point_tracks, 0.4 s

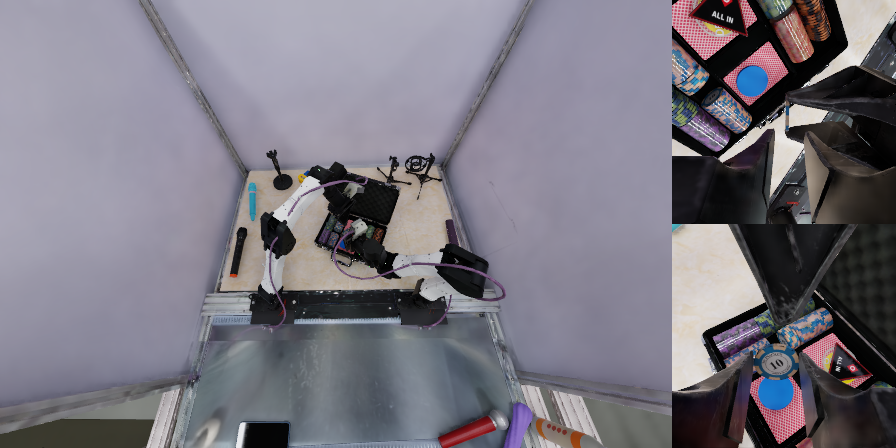R 44 38 928, -55 -63 55, 83 -51 24, 38. L 31 -12 912, 52 56 64, 49 42 -76, 27. Camera 978, -4 -49 -87
0: (364.0, 253.0, 0.862)
1: (340.8, 236.7, 0.921)
2: (352.0, 229.5, 0.935)
10: (327.8, 203.1, 0.834)
11: (346.6, 223.4, 0.894)
12: (340.7, 218.8, 0.930)

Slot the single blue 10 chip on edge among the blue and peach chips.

0: (364.3, 253.1, 0.862)
1: (341.7, 236.5, 0.922)
2: (351.7, 230.0, 0.935)
10: (328.5, 207.0, 0.845)
11: (346.8, 227.0, 0.904)
12: (341.0, 222.3, 0.940)
